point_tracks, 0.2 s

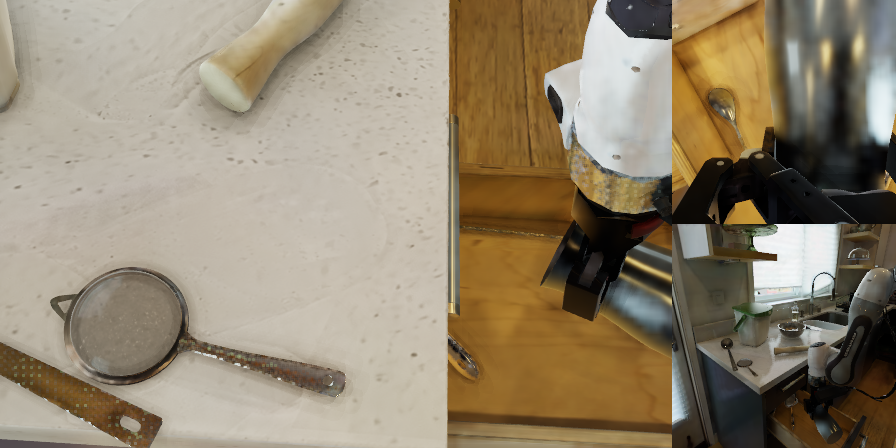R 234 42 787, 14 50 85, -49 78 -38, 74. Camera 525, 1 -46 -89
0: (620.4, 200.2, 0.685)
1: (622.1, 230.1, 0.805)
2: (582.2, 316.3, 0.769)

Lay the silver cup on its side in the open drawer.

0: (585.9, 228.4, 0.718)
1: (589.9, 275.3, 0.827)
2: (568.8, 322.8, 0.806)
